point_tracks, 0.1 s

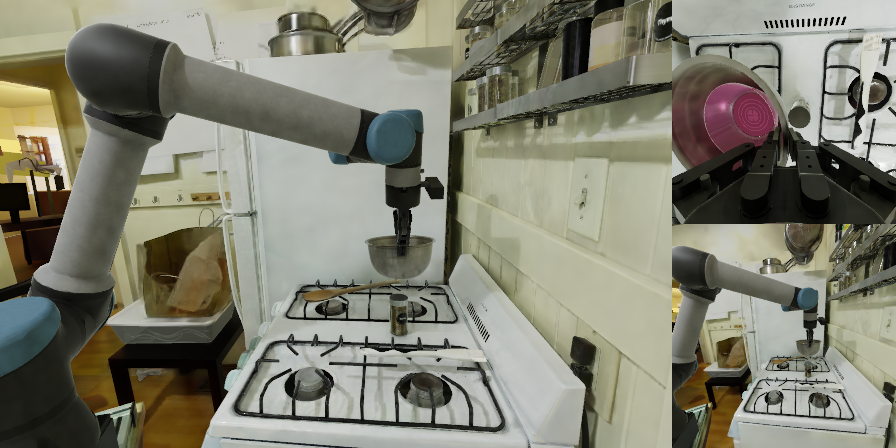R 152 56 764, 5 93 36, -11 37 -92, 9. Camera 429, -4 -98 -21
0: (402.7, 198.5, 0.720)
1: (401.3, 245.4, 0.777)
2: (402.2, 250.9, 0.750)

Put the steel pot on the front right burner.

0: (399.8, 194.8, 0.711)
1: (398.8, 243.2, 0.764)
2: (399.4, 247.0, 0.746)
